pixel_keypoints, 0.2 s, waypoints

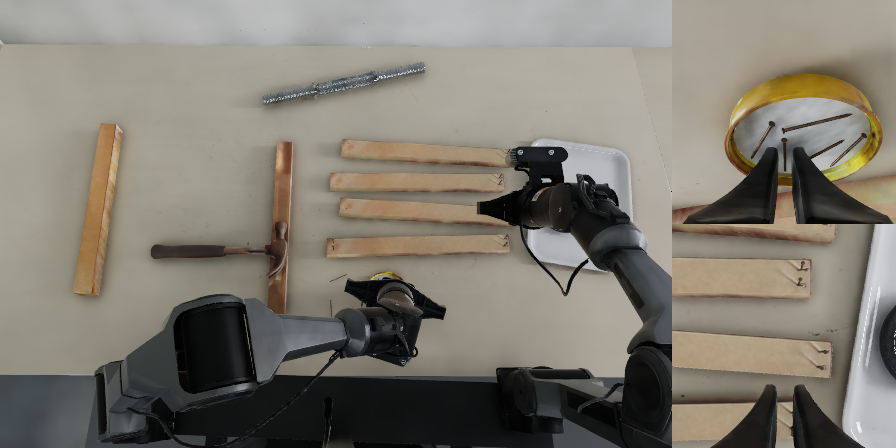R 305 -27 800, 0 -2 100, 100 0 0, 9. L 102 117 837, 9 -8 99, -96 -27 7, 9. Camera 851, 0 -34 -94

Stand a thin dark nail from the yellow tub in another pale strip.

R709475499671477499685477499 L557623504549595503561600504
